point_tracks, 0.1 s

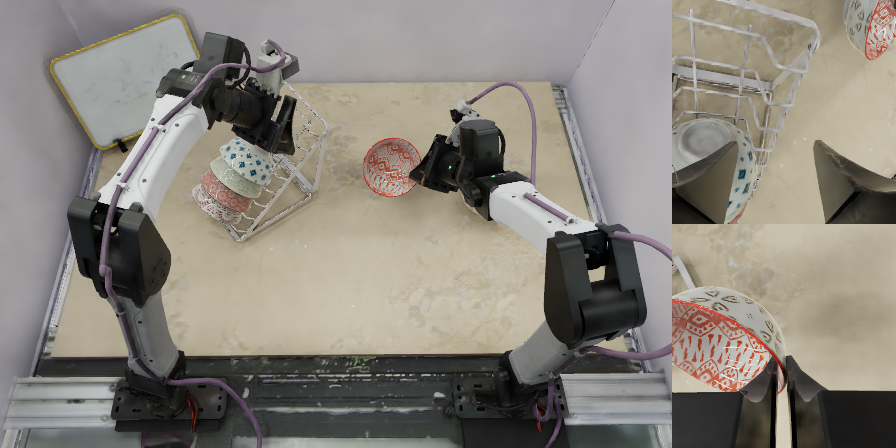R 164 -103 1016, -39 -33 86, 87 18 46, 5. L -106 -156 934, 56 3 83, 73 45 -51, 60. Camera 963, 1 -48 -87
0: (452.2, 189.0, 0.913)
1: (412.3, 171.3, 1.010)
2: (422.1, 174.1, 1.022)
10: (231.5, 127.8, 0.834)
11: (293.6, 148.1, 0.914)
12: (264.5, 132.2, 0.954)

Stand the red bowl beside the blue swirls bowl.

0: (460.5, 194.0, 0.905)
1: (415.6, 166.6, 0.986)
2: (423.2, 166.6, 0.996)
10: (247.4, 129.1, 0.815)
11: (313.3, 140.5, 0.889)
12: (277.4, 136.4, 0.937)
